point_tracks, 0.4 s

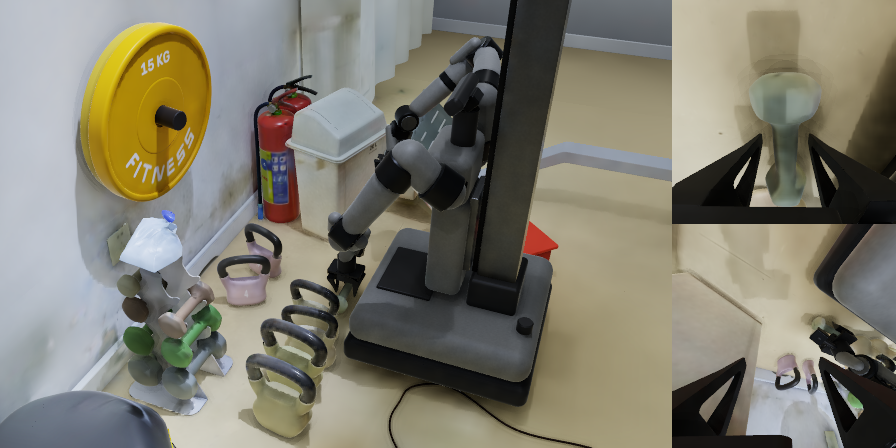R 146 -113 2150, -26 82 51, 13 56 -82, 89. L 31 206 2119, -1 83 56, 93 21 -30, 57. Camera 1393, 0 -83 -56
0: (394.3, 154.6, 2.088)
1: (379.3, 179.2, 2.194)
2: (386.0, 197.1, 2.105)
10: (346.6, 259.8, 2.052)
11: (357.7, 293.9, 2.108)
12: (334.4, 287.9, 2.131)

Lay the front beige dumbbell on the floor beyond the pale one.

0: (394.3, 154.6, 2.088)
1: (379.3, 179.1, 2.195)
2: (386.0, 197.2, 2.105)
10: (347.2, 258.5, 2.053)
11: (358.5, 292.5, 2.109)
12: (335.1, 286.3, 2.133)
